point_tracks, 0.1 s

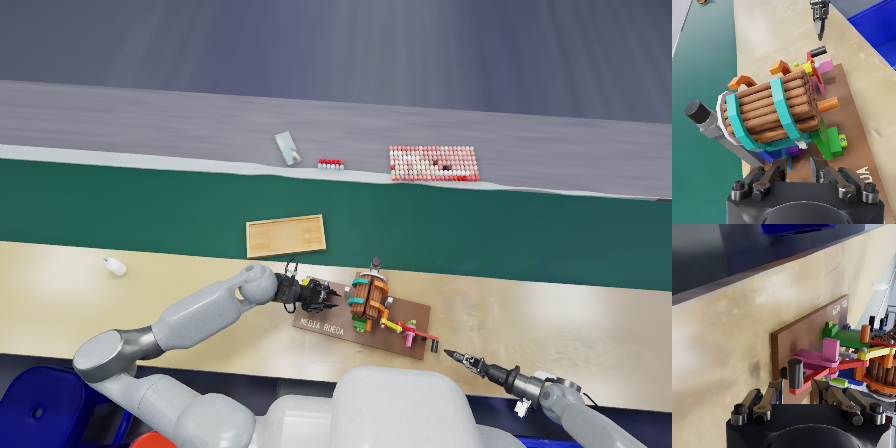R 339 388 1129, -75 -20 63, -47 -50 -73, 33. L 4 227 1119, 72 27 64, -29 95 -7, 29. Camera 1256, 1 -45 -90
0: (489.1, 371.0, 1.054)
1: (451.0, 355.3, 1.149)
2: (446.5, 350.9, 1.110)
10: (306.0, 294.4, 1.042)
11: (334.9, 308.2, 1.117)
12: (339.6, 292.4, 1.120)

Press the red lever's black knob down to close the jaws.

0: (490.5, 371.4, 1.052)
1: (452.3, 355.7, 1.147)
2: (447.8, 351.3, 1.108)
10: (305.2, 293.9, 1.038)
11: (334.2, 307.9, 1.113)
12: (339.0, 291.6, 1.116)
